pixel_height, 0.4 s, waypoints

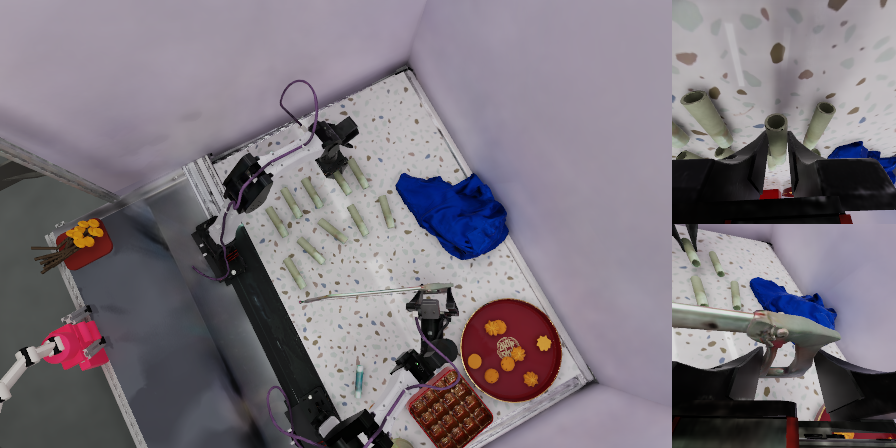R 272 1262 26, 8 16 98, 93 -37 -1, 70. L 0 1388 387, 3 100 2, 84 -3 54, 25. Camera 1434, 0 99 16, 100 0 0

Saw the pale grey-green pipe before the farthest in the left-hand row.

R435288172500500500460 L333176021496503505475
